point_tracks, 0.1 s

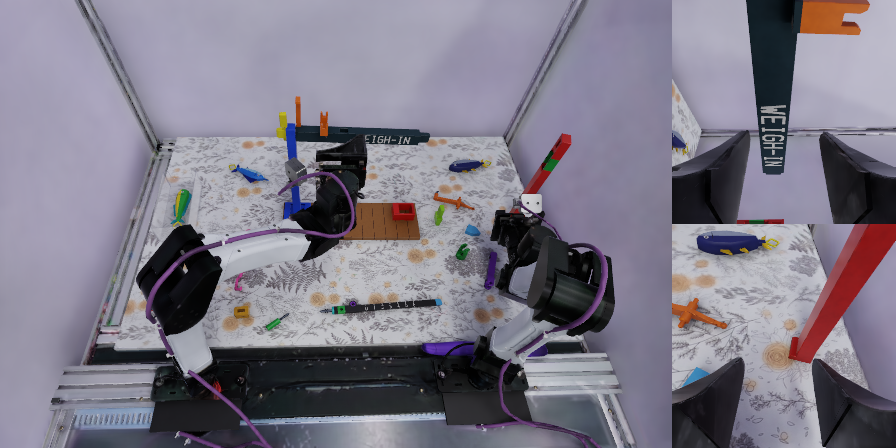R 447 -15 987, 16 -73 67, 98 2 -22, 53. L 44 -160 819, -1 -83 56, 3 -56 -83, 53. Camera 899, 2 -57 -82
0: (516.7, 254.8, 0.907)
1: (494.6, 218.1, 0.995)
2: (525.0, 218.6, 0.979)
10: (358.8, 193.4, 0.753)
11: (357.8, 136.4, 0.789)
12: (355.4, 161.1, 0.850)

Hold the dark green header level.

0: (518.8, 256.5, 0.927)
1: (501.0, 219.7, 1.014)
2: (530.1, 224.5, 1.001)
10: (358.9, 194.3, 0.756)
11: (358.3, 137.6, 0.793)
12: (355.4, 162.6, 0.854)
